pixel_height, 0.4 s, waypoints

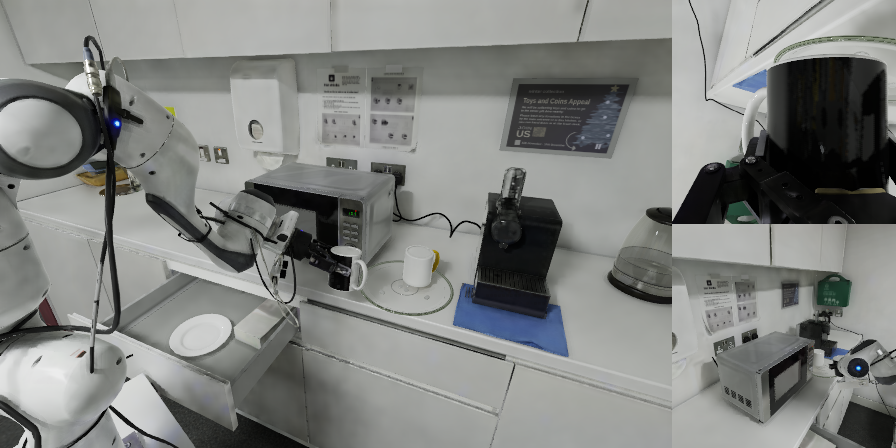R 25 451 723, 89 45 -3, -6 19 98, 80. Camera 580, 0 42 91, 100 1 0

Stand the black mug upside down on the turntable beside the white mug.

R377261133512509492460
